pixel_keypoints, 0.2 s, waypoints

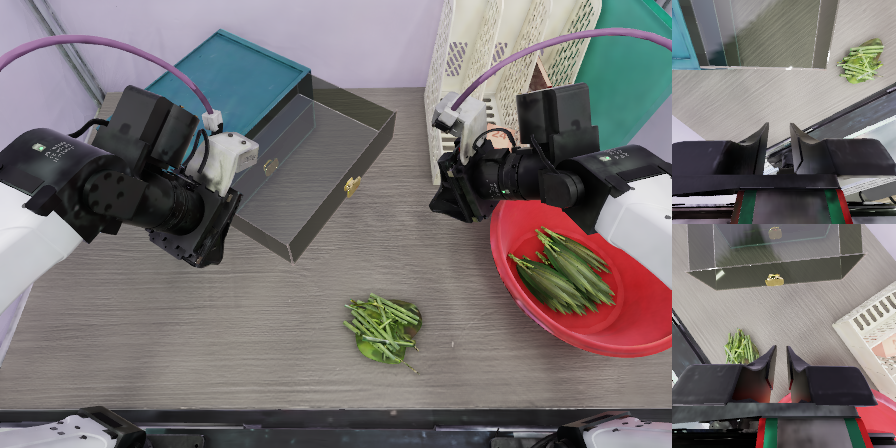R 152 -37 619, -63 -5 78, 60 -66 44, 17. L -171 31 566, 25 16 96, 84 46 -29, 30. Camera 707, -2 -50 -86

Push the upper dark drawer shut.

R628437526555442526567423519 L314516500387546501361523499
